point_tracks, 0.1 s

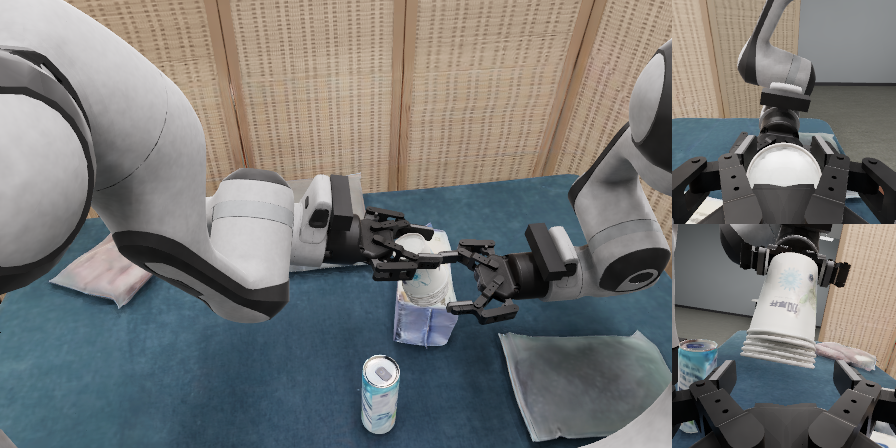R 174 94 783, -100 8 -3, -8 -77 64, 85. L 135 33 719, 98 10 15, 6 64 -76, 50. Camera 771, -3 -75 -66
0: (518.1, 276.3, 0.787)
1: (452.1, 311.0, 0.750)
2: (437.6, 255.9, 0.816)
10: (347.5, 239.1, 0.700)
11: (432.2, 263.4, 0.692)
12: (422.6, 230.9, 0.746)

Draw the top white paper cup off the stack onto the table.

0: (516.9, 276.7, 0.790)
1: (451.3, 311.4, 0.752)
2: (436.7, 256.3, 0.818)
10: (343.7, 240.6, 0.699)
11: (429.3, 261.8, 0.691)
12: (418.9, 228.6, 0.744)
